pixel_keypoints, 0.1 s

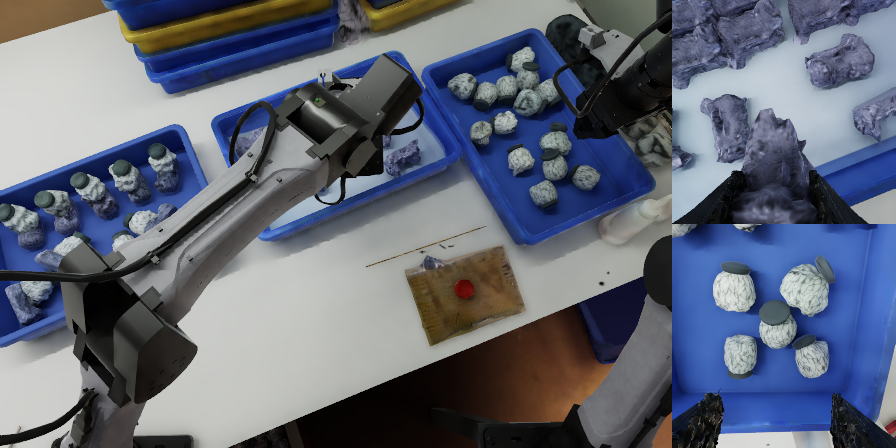R 380 -146 623, 2 23 97, 91 -40 8, 55. L 11 -105 643, 0 -13 99, 100 -5 -1, 33. Camera 702, 0 -35 -94

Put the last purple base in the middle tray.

R817281500736367500782335500 L511382577523373560495374559
